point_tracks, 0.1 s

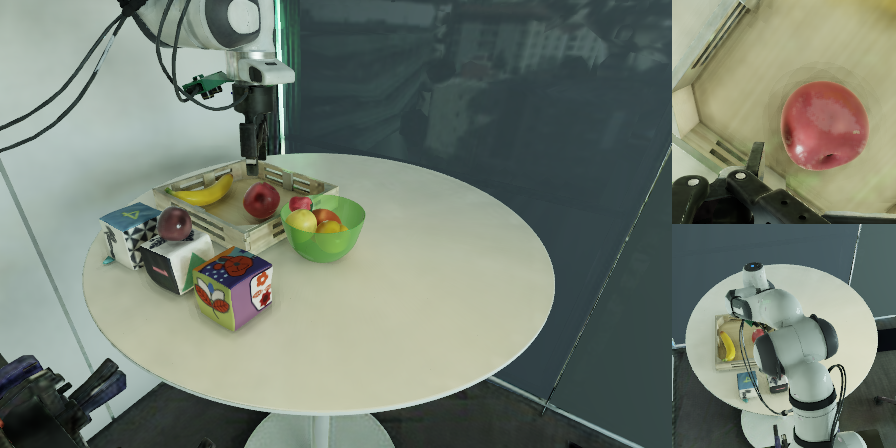R -161 -116 747, -4 88 48, -1 -48 88, 88. Camera 387, 3 -87 -49
0: (254.2, 107.8, 0.689)
1: (253.2, 177.5, 0.699)
2: (262.4, 159.3, 0.795)

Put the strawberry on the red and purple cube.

0: (265.7, 87.3, 0.661)
1: (255.7, 159.0, 0.662)
2: (274.9, 146.5, 0.760)
